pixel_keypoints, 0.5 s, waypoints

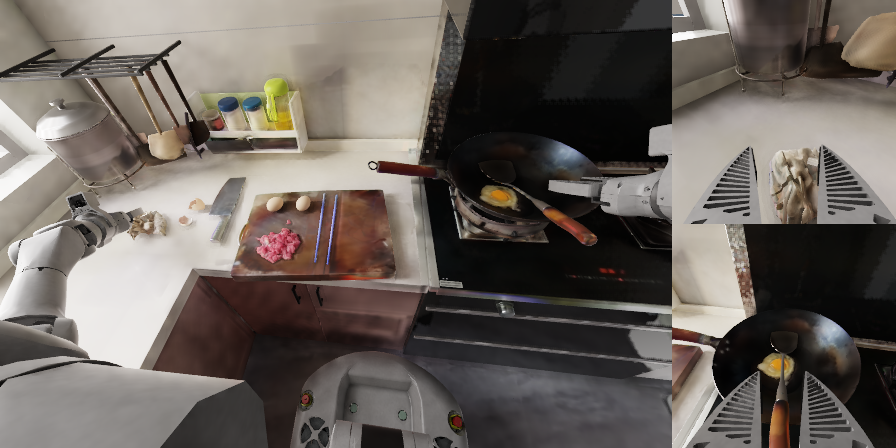R 472 -80 544, 2 -21 98, 100 -9 -4, 54. L -678 -24 872, -34 -18 92, 87 -42 24, 84. Base. Head 9 51. Camera 663, -9 -64 -77

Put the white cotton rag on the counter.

R796448500714443500754438499 L267492464303470470264493465 B500500500 E500500
